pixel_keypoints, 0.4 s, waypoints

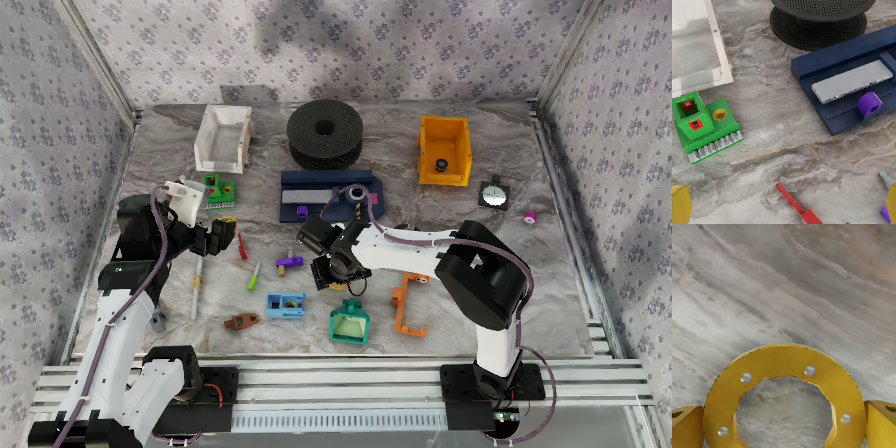R 9 112 993, -7 29 95, 95 -27 15, 65. L -250 -19 878, 34 -42 84, 92 33 -21, 80. Camera 947, -1 -49 -87

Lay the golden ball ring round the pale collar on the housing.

R515490448493518458526508453 L335527500396498501354475499
